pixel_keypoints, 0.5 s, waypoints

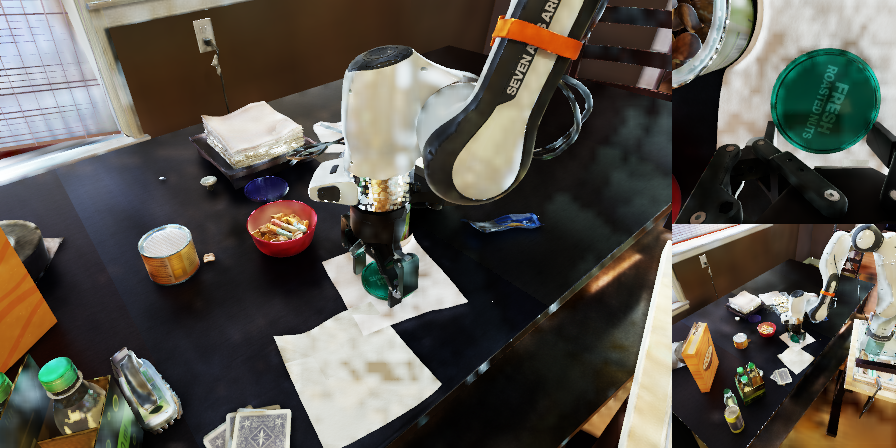R 63 95 675, 5 79 61, 56 48 -68, 81. Camera 493, -4 -79 -61

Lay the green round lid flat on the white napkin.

R541500500519563503563625497
